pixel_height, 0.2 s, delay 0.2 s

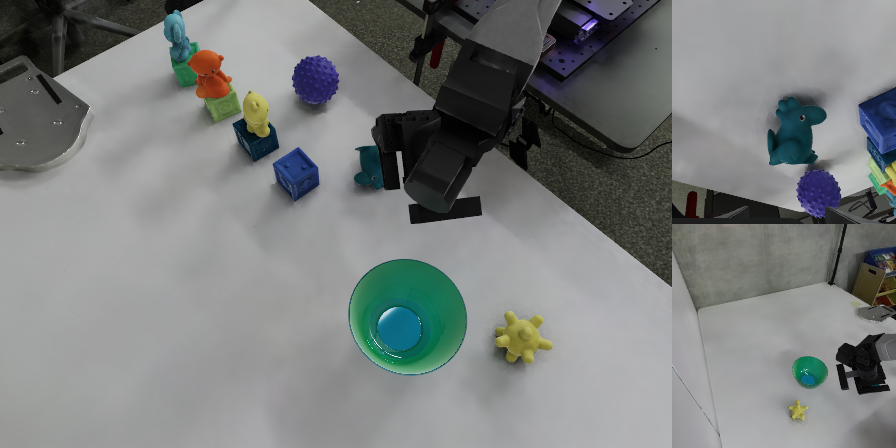R 85 520 419, -32 86 40, -94 -24 -24, 65. Camera 627, -1 89 45, 100 1 0

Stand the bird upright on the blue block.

R393146087505500516502
